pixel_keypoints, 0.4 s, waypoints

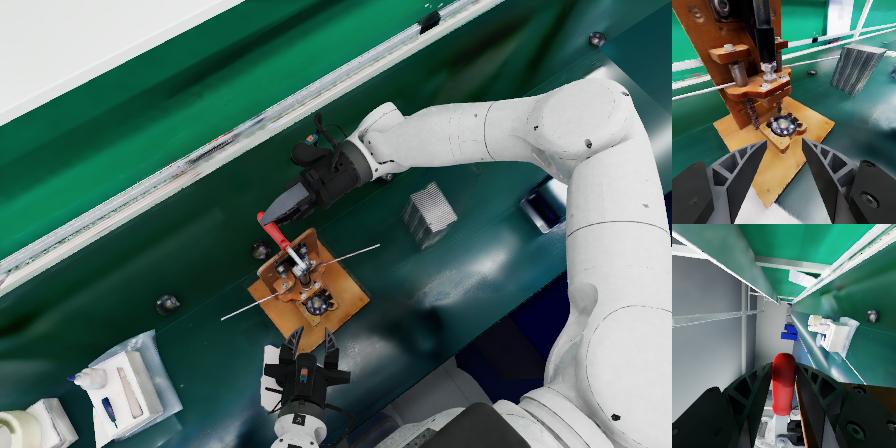R -103 1 727, -80 56 -22, -8 25 96, 26. L -42 207 878, 7 -61 79, 100 8 -3, 52. Camera 975, 0 -33 -94

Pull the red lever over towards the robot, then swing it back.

R496442512433496519437509511 L470746500495665500460660500
